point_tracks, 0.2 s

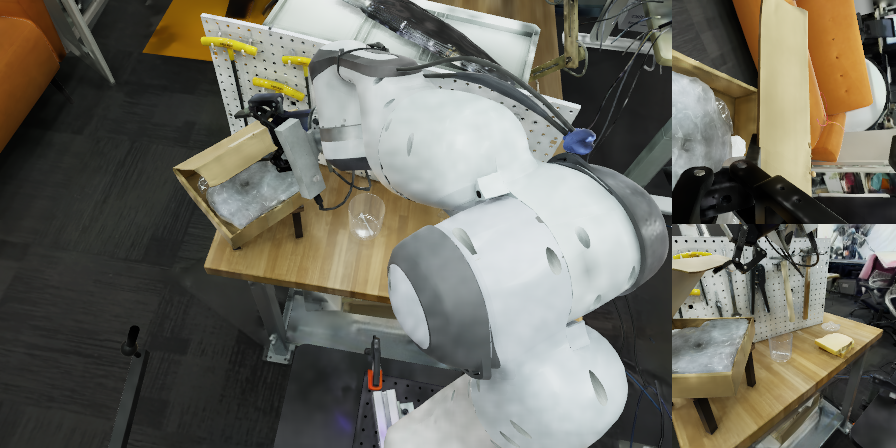R -170 -165 928, -88 -1 47, -29 -78 -56, 87. Camera 1086, 0 -52 -85
0: (300.1, 131.7, 0.871)
1: (257.3, 160.8, 0.958)
2: (235.0, 111.2, 0.898)

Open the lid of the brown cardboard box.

0: (284.4, 97.3, 0.845)
1: (244.0, 131.5, 0.935)
2: (218.8, 78.9, 0.877)
